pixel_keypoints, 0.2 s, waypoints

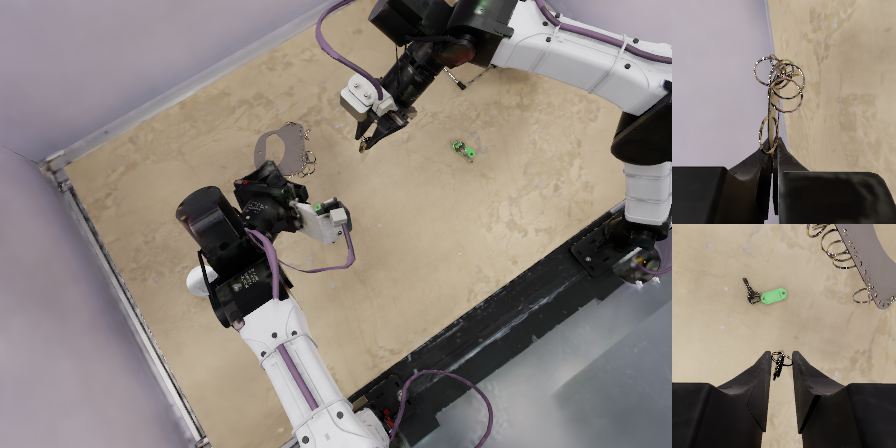R 45 -137 674, -60 64 48, -69 -72 10, 18. L -96 -86 636, 34 -71 62, 15 69 71, 2. Camera 809, 0 -24 -97

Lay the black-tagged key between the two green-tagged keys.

R593293491547381518538364519 L396522462438442466433429473
